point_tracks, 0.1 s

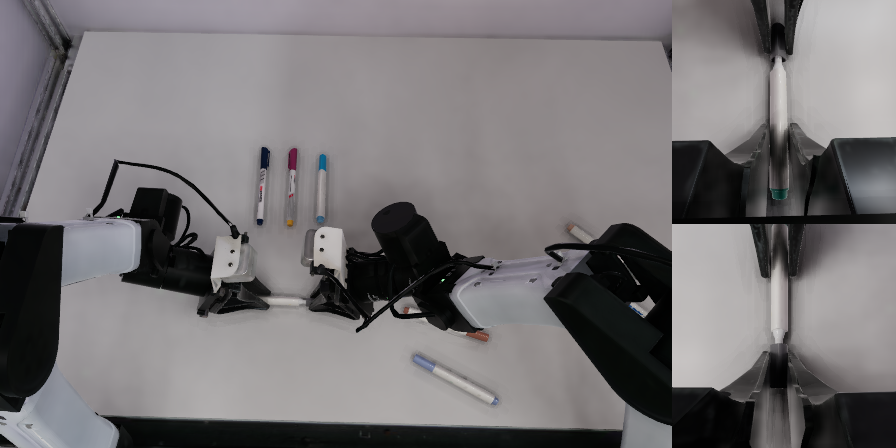R -27 108 802, -89 18 42, 5 -88 47, 11. L -107 104 804, 90 24 36, -5 88 -47, 12. Camera 780, 0 -46 -89
0: (395.3, 288.5, 0.751)
1: (316.5, 309.6, 0.794)
2: (317.8, 289.2, 0.809)
10: (177.7, 279.1, 0.761)
11: (260.3, 306.7, 0.797)
12: (262.7, 286.0, 0.811)

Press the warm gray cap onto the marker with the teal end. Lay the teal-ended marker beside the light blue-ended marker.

0: (382.6, 286.6, 0.751)
1: (304.8, 305.4, 0.796)
2: (305.5, 292.2, 0.806)
10: (177.6, 279.4, 0.761)
11: (260.2, 303.8, 0.800)
12: (261.7, 290.7, 0.810)
